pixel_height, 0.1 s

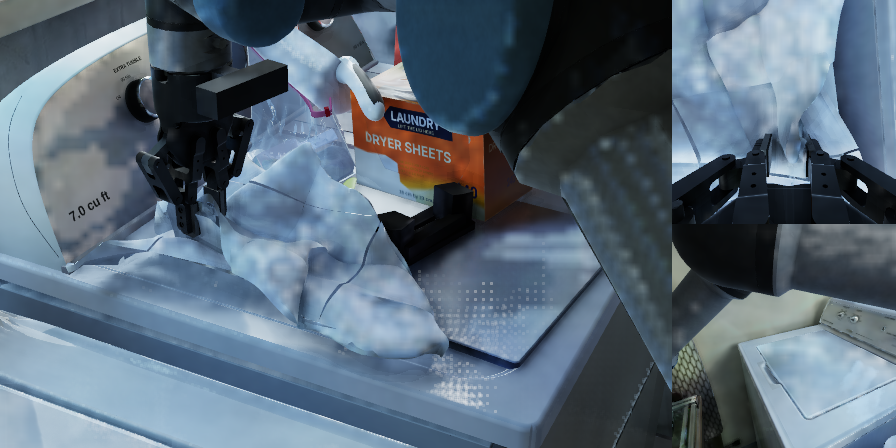R -132 486 923, 0 100 -1, -64 0 -77, 26. Camera 567, 0 48 88, 100 0 0

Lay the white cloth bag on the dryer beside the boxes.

R201212080500500500490
